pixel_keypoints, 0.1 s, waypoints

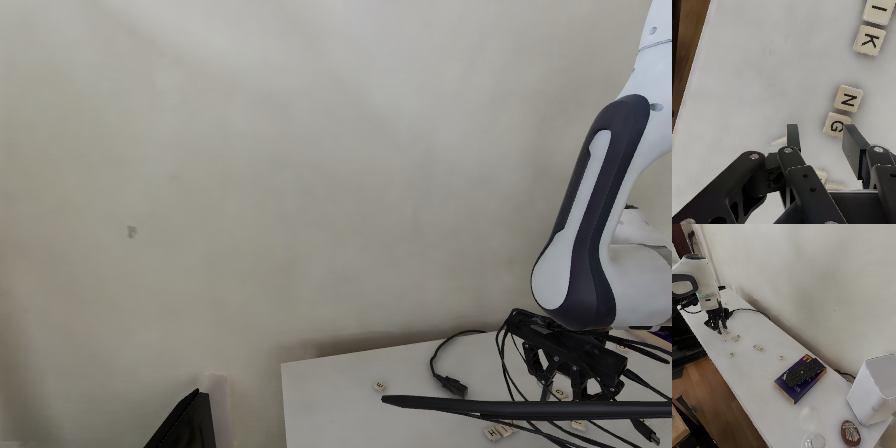R 379 305 552, 1 96 29, -58 -23 78, 37. Camera 494, 0 -96 -29

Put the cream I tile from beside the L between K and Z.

R754678484759782494721756477
